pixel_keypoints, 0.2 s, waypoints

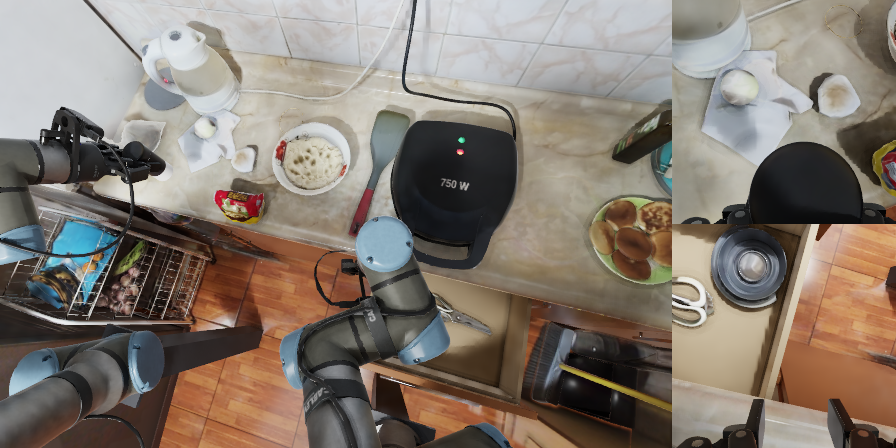R 84 107 727, 6 28 96, -100 3 5, 45. L -428 -141 734, 39 -19 90, 82 52 -25, 48. Camera 814, -13 -25 -96

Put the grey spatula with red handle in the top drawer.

R536533508550551505519549509 L256408500317412507309403493
